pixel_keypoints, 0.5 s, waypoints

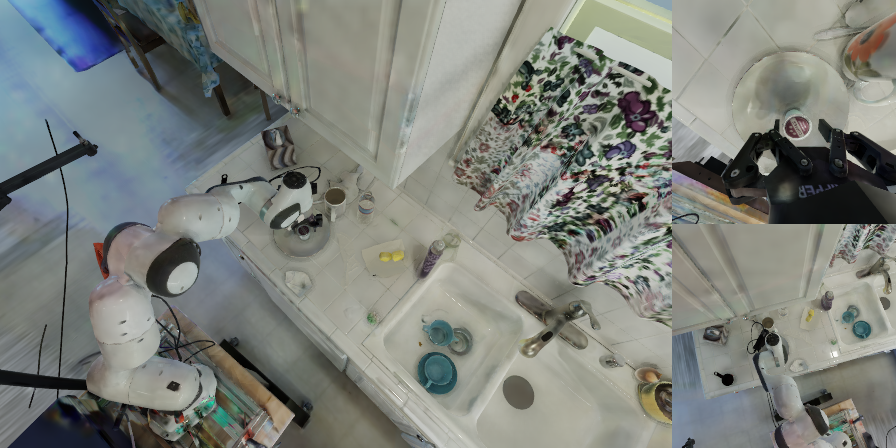R -117 22 1316, 0 44 90, 100 -7 3, 70. Camera 1438, 0 -45 -89

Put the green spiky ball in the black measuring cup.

R474499447466526447487517453
